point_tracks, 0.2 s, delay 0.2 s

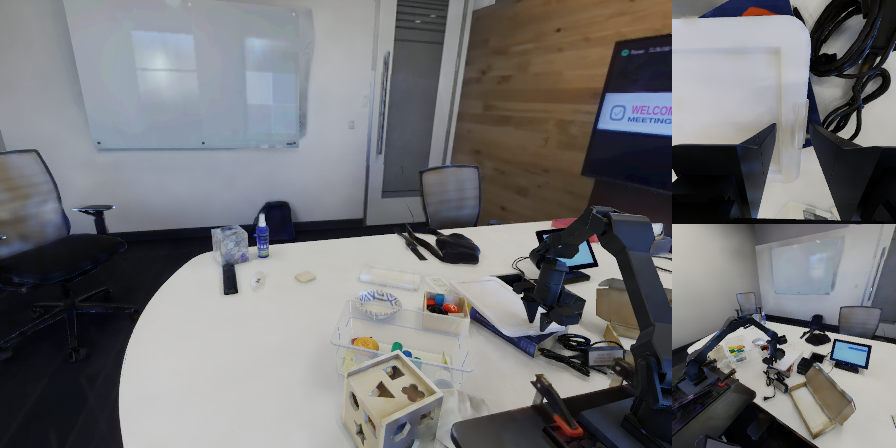R 582 289 998, -5 94 33, 22 33 -92, 37. Camera 671, 4 -94 -35
0: (547.6, 287.3, 0.959)
1: (529.8, 318.1, 1.025)
2: (544.6, 330.0, 0.972)

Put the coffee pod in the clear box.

0: (548.2, 286.6, 0.957)
1: (530.6, 317.7, 1.022)
2: (545.1, 329.1, 0.971)
